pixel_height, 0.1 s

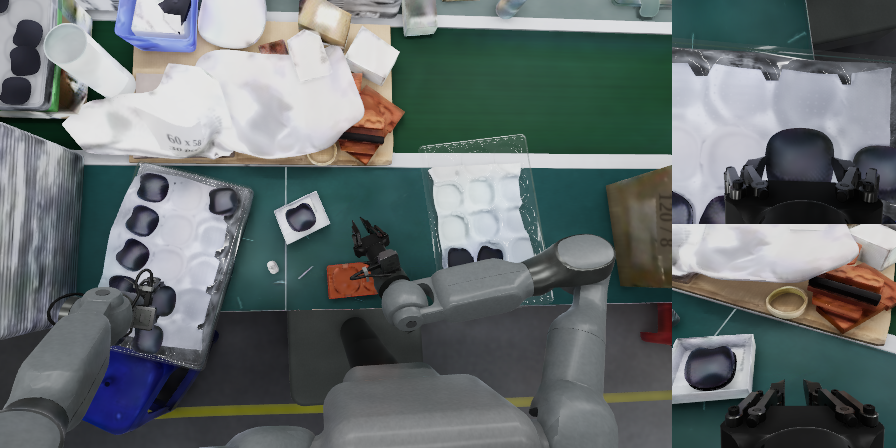R 111 1021 88, -26 73 63, 92 0 38, 23. L -385 988 -113, 0 100 0, -14 0 -99, 76. Camera 1128, 5 100 8, 100 -5 0

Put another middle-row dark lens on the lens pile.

R358221107500500500501 L172293139500507500488
